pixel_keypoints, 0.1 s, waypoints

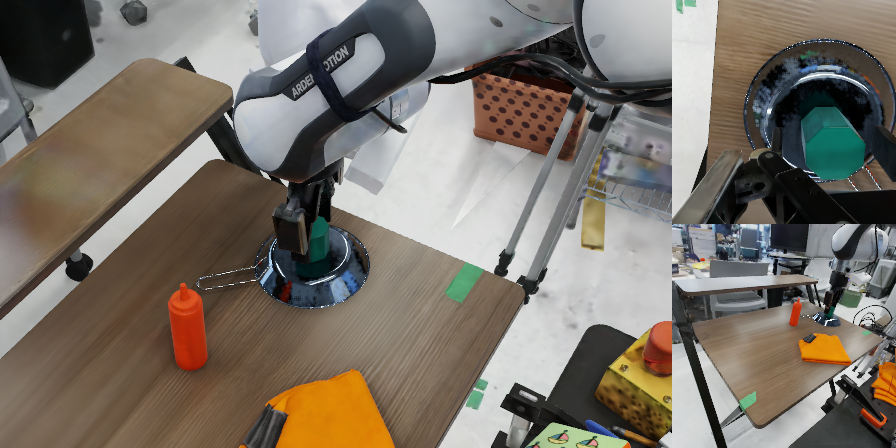R -27 14 1060, 0 70 72, -34 67 -66, 66. Camera 813, 0 -70 -71

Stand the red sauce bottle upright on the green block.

R475398495491476497463557494
